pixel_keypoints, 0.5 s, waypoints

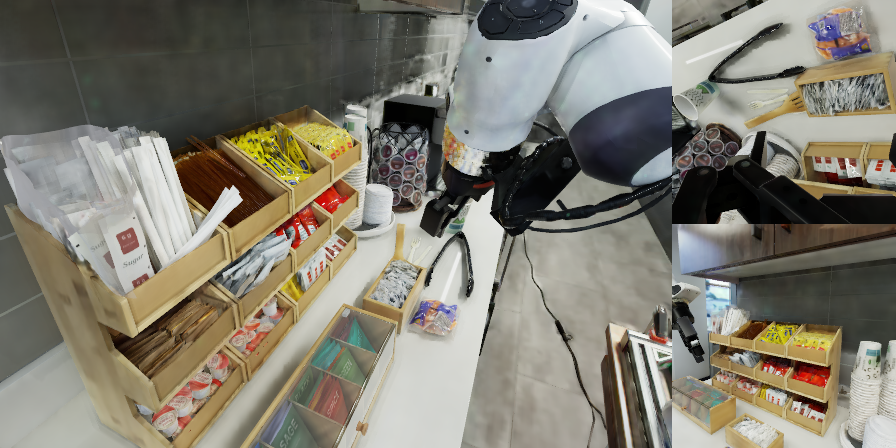R 192 -14 596, 12 46 88, -74 64 -23, 89. Camera 571, 3 -88 -48

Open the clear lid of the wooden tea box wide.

R607552510595525525548585528
